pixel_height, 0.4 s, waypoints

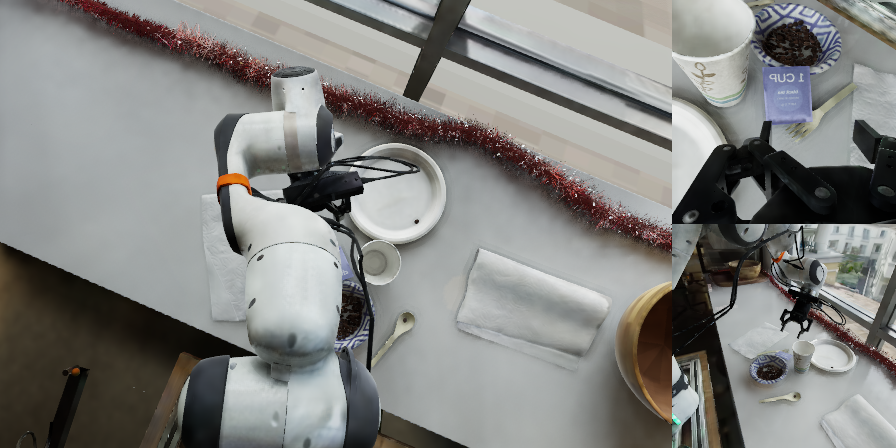R -28 980 64, 10 71 -70, -95 -13 -27, 77. Camera 1065, 1 100 8, 100 -1 0

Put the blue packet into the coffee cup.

R320232079492489493501
